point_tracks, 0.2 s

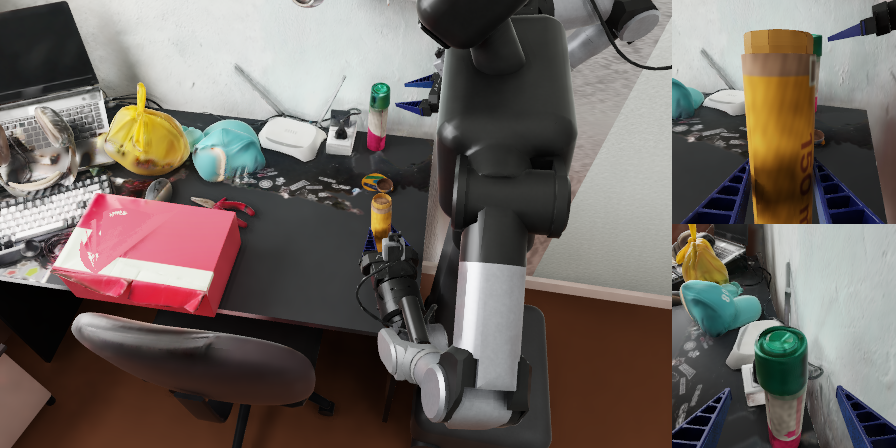R 170 -328 1375, -91 -11 41, 35 -75 57, 79. L 100 12 1198, -14 -79 59, 99 -12 8, 44. Camera 1092, 0 -61 -79
0: (450.6, 94.7, 1.326)
1: (397.9, 106.3, 1.347)
2: (408.8, 82.3, 1.403)
10: (392.4, 275.8, 1.128)
11: (395.4, 227.7, 1.201)
12: (367.1, 231.2, 1.196)

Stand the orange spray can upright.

0: (450.6, 94.7, 1.326)
1: (397.9, 106.3, 1.347)
2: (408.8, 82.2, 1.403)
10: (396.4, 280.5, 1.142)
11: (389.0, 231.2, 1.205)
12: (380.1, 232.4, 1.203)
